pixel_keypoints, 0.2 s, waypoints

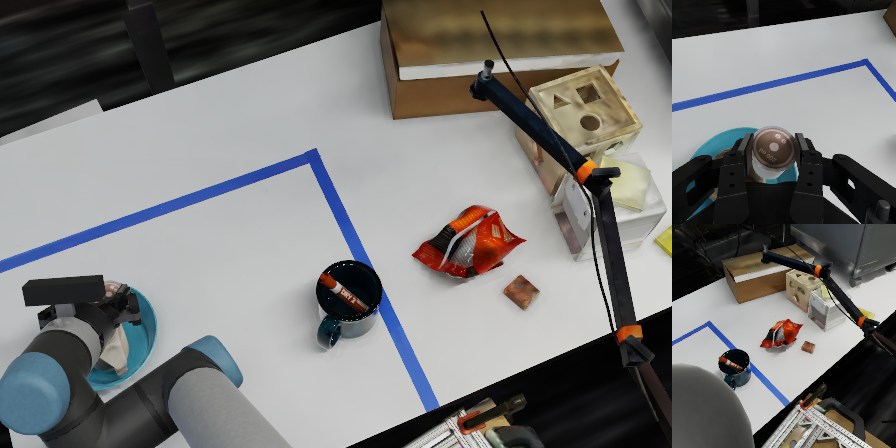R -320 101 1114, 1 -29 96, 100 -7 -3, 37. Camera 1235, 0 -47 -88

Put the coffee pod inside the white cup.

R221677507237621505251619507
